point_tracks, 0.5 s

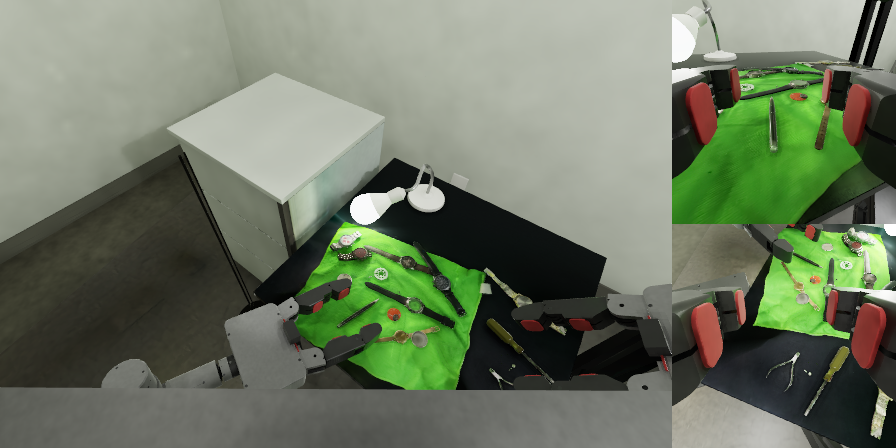R 328 221 552, -69 28 67, 32 -71 63, 106. L 53 197 745, 87 -27 41, 47 69 -55, 106. Base. Camera 760, -1 -64 -77
0: (614.4, 351.0, 0.471)
1: (528.0, 389.9, 0.512)
2: (524.4, 319.5, 0.591)
10: (312.4, 329.5, 0.696)
11: (373.4, 332.4, 0.710)
12: (345.7, 287.1, 0.780)
base: (0.000, 0.000, 0.000)

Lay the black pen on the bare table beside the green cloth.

0: (614.4, 351.0, 0.471)
1: (527.9, 389.8, 0.512)
2: (524.4, 319.5, 0.591)
10: (310.9, 331.9, 0.701)
11: (371.0, 333.4, 0.720)
12: (342.7, 288.7, 0.786)
base: (0.000, 0.000, 0.001)
